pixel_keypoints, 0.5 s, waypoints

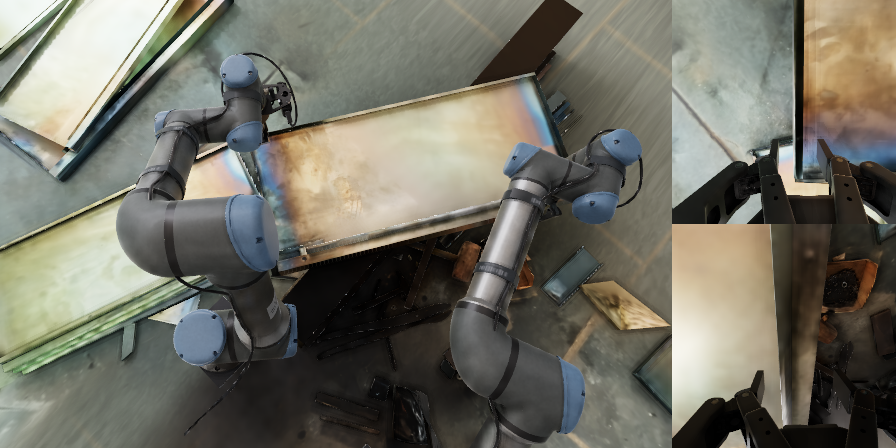R 462 -54 1266, -34 32 88, 24 94 -25, 71. L -195 -247 1361, 4 24 97, 25 94 -25, 40. Camera 1511, 0 -26 -97

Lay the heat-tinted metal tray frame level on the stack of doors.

R715443512676448510687493511 L421337510432382510427353510
